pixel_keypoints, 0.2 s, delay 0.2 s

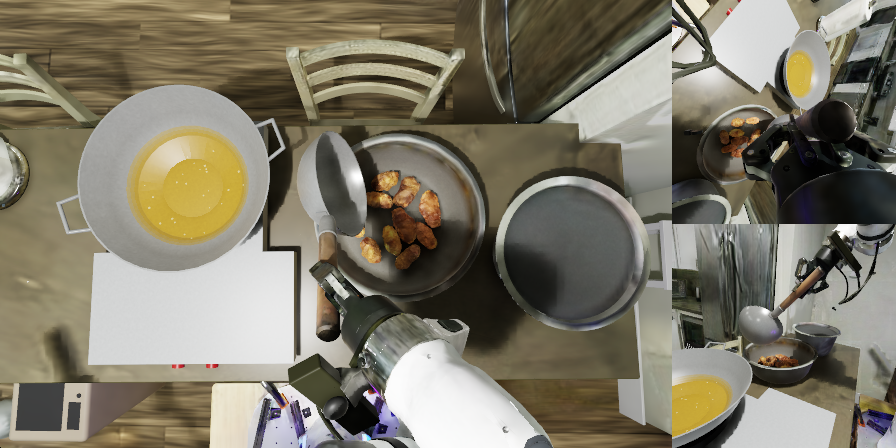R -16 78 576, -46 -33 82, -48 -68 -55, 31. Camera 1011, -1 -10 -99

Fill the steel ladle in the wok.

R462635460450569465440558498
